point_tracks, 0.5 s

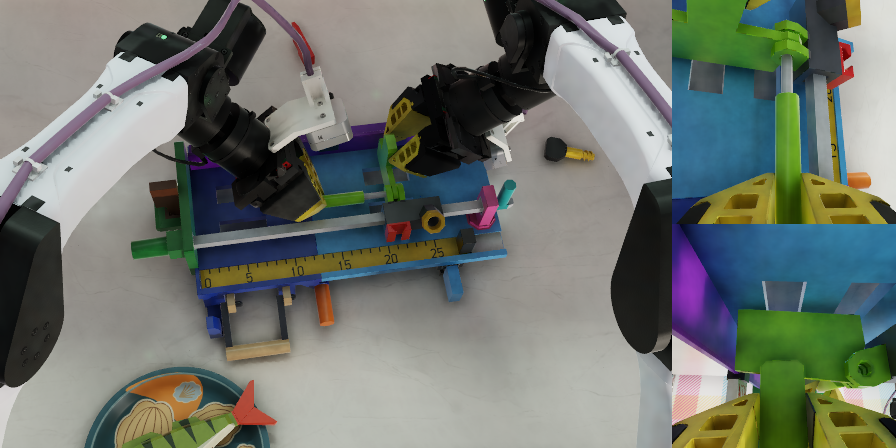R 64 -80 865, -72 36 59, 17 92 -36, 22. L -22 -26 859, 66 48 58, 15 66 -73, 12. Camera 859, 4 -41 -91
0: (494.1, 94.0, 0.794)
1: (394.0, 129.3, 0.873)
2: (401.8, 164.8, 0.858)
10: (228.6, 135.3, 0.790)
11: (316.2, 208.8, 0.848)
12: (312.1, 189.0, 0.871)

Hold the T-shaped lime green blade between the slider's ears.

0: (494.1, 94.0, 0.794)
1: (396.0, 138.5, 0.869)
2: (399.8, 155.5, 0.862)
10: (239.9, 133.1, 0.790)
11: (326.0, 202.8, 0.852)
12: (323.3, 190.4, 0.867)
